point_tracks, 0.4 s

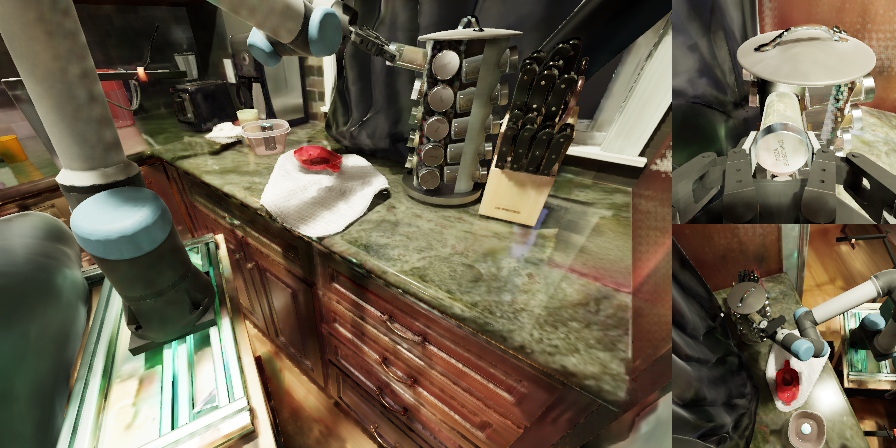R 125 -376 605, 87 50 2, -31 56 -77, 40. Camera 349, -4 -82 -57
0: (345.7, 27.3, 0.603)
1: (394.2, 54.0, 0.629)
2: (390.2, 56.1, 0.582)

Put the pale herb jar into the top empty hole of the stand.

0: (356.0, 28.8, 0.600)
1: (403.4, 56.2, 0.610)
2: (402.3, 57.0, 0.594)
